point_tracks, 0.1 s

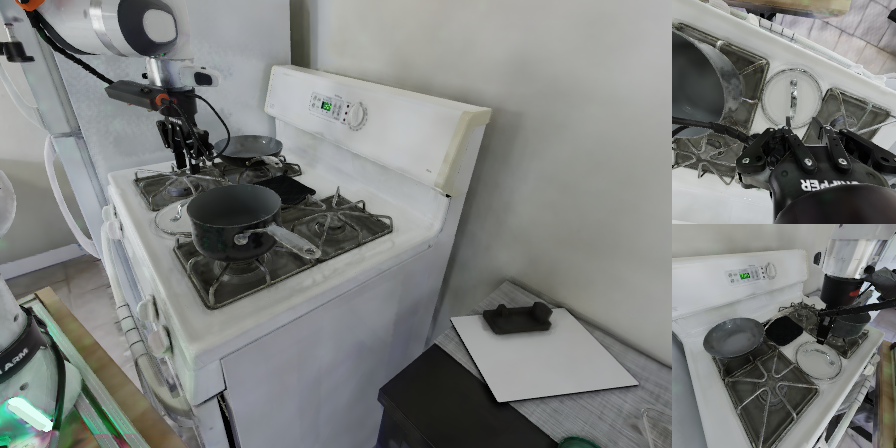R -328 -127 728, -6 86 51, -85 -32 43, 42. Camera 445, 4 -85 -53
0: (178.5, 110.7, 0.667)
1: (197.6, 170.1, 0.715)
2: (179.3, 163.3, 0.741)

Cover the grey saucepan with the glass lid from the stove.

0: (171.9, 115.8, 0.657)
1: (192.9, 175.2, 0.706)
2: (174.8, 168.5, 0.733)
